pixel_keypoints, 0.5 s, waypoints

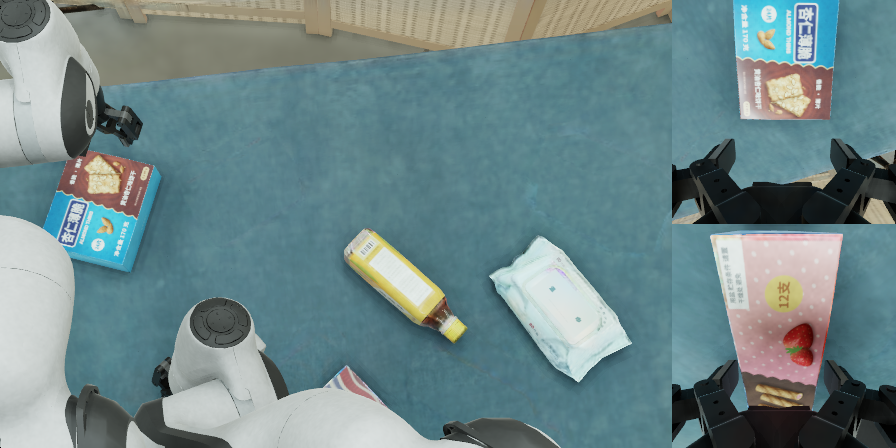R -207 278 1286, -24 51 83, 75 64 -18, 75. L -336 -129 1268, 0 28 96, -97 -22 6, 85. Camera 1341, 0 -28 -96

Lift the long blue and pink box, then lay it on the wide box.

R365745500345775496367805503 L239311500
